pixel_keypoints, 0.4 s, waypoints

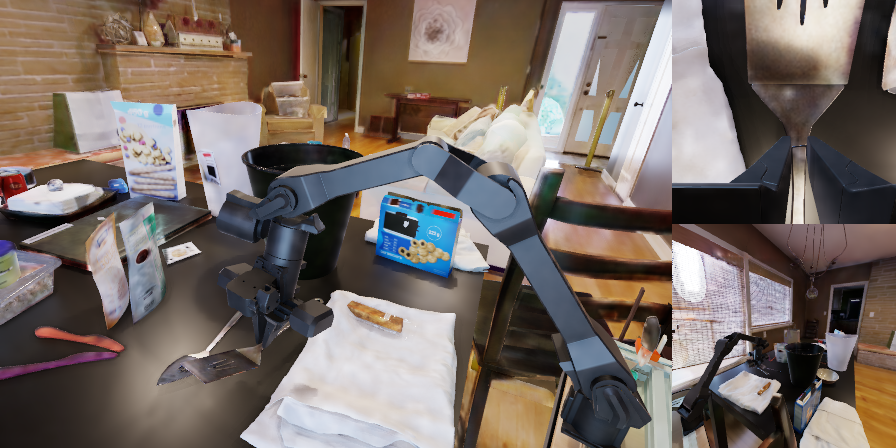R -111 178 581, -25 94 23, -83 -33 46, 7. Camera 476, 4 -91 -41

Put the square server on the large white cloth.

R515541422478645447473630451
